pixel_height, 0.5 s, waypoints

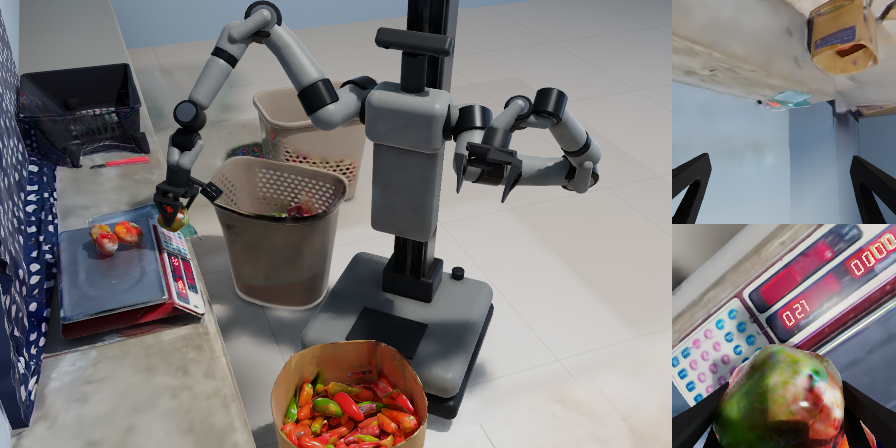R -392 961 1432, -17 97 -19, -25 -23 -94, 66. L 294 759 1223, -31 64 -70, 91 -1 -42, 89. Base. Camera 1594, 0 56 83, 100 0 0

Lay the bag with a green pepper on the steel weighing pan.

R147229656508456538494 B500500500
